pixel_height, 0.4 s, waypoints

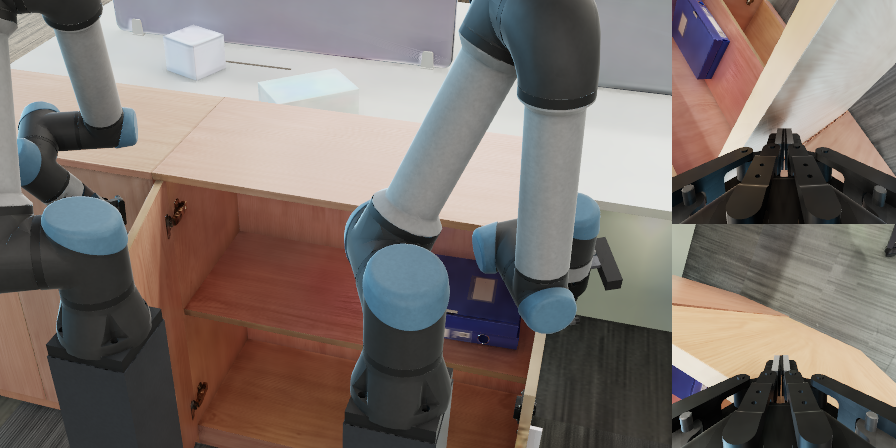R 400 968 1159, 11 95 29, 11 28 -96, 1. L -437 971 1413, 48 82 31, -69 57 -45, 1. Camera 1336, 0 55 83, 100 0 0

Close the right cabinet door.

R541314366500491500499 L136238367500499500499
